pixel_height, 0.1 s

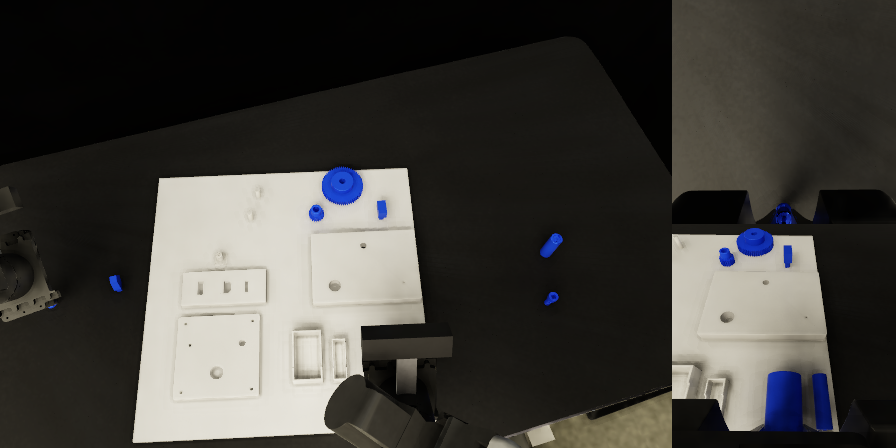R 69 749 150, -3 64 76, 100 0 4, 30. L -397 750 249, -17 89 42, 93 1 37, 11. Camera 777, 0 90 44, 100 0 0

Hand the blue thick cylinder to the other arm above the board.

R392375027500500500488 L049303022500500499489
